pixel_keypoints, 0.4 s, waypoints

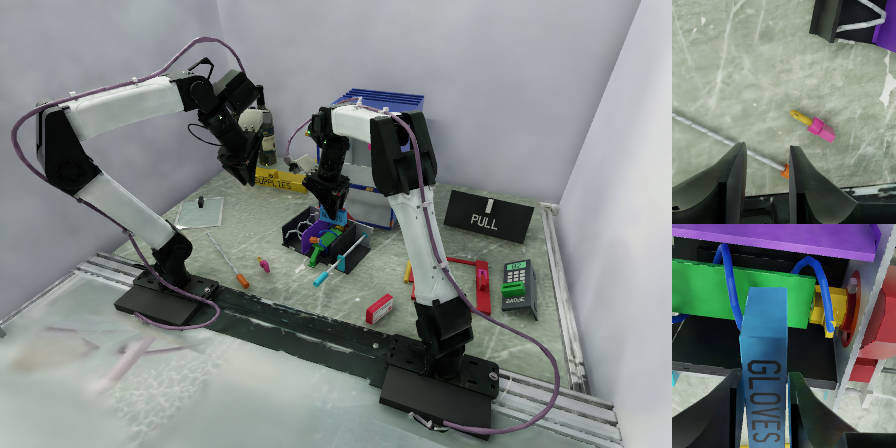R -8 -32 937, -21 77 60, 46 -46 75, 17. L -210 -110 876, 27 46 85, 91 17 -38, 19. Camera 627, 0 -82 -58

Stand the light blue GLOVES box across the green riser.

R506424512495483524498478509 L387385500421433498406430502
